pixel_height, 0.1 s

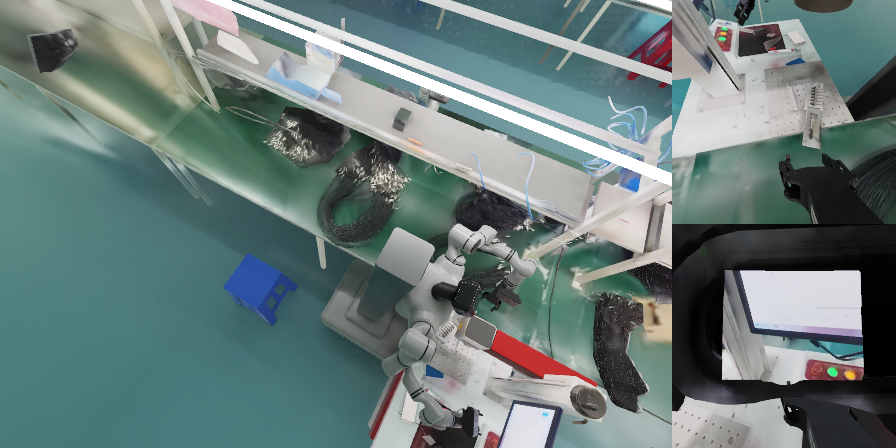R 610 1566 -245, 78 60 -19, -25 3 -97, 66. L 759 1608 262, -21 91 -35, -78 6 63, 66. Camera 1696, 0 92 40, 100 0 0

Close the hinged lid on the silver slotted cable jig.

L484306085504511500500
